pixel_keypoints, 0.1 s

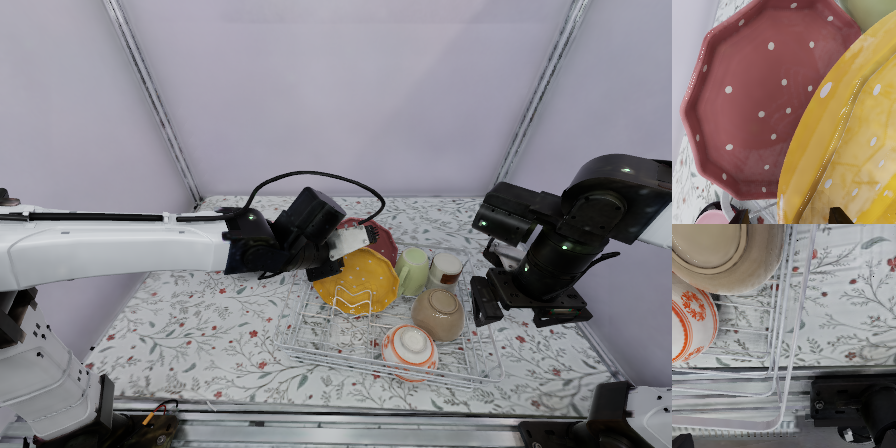R 279 154 416, 2 77 64, 100 0 -3, 94. L -1 55 549, 39 7 92, 28 94 -19, 39. Camera 579, -1 -77 -64

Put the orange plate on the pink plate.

R708569500 L472541500503557501496521499
